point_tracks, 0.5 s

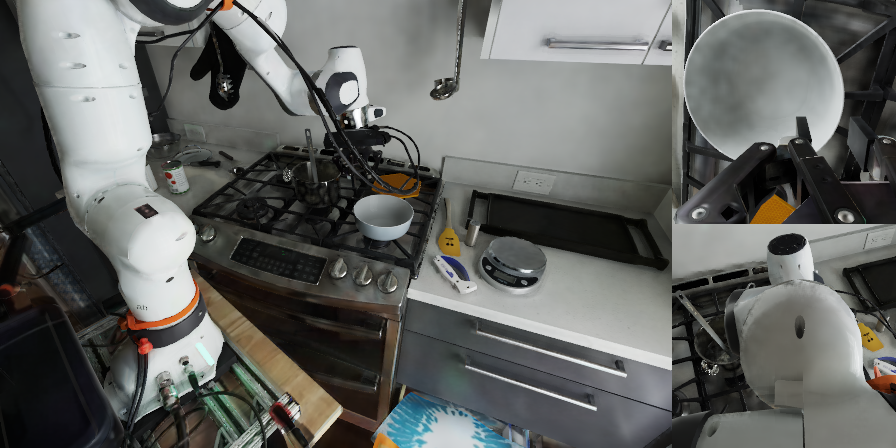R 70 -119 937, 16 82 56, -97 1 26, 35. Camera 656, -2 -81 -59
0: (355.4, 142.4, 0.870)
1: (370.1, 182.1, 0.930)
2: (351.3, 182.9, 0.944)

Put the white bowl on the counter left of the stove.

0: (350.3, 165.4, 0.914)
1: (364.6, 201.8, 0.974)
2: (346.7, 202.3, 0.988)
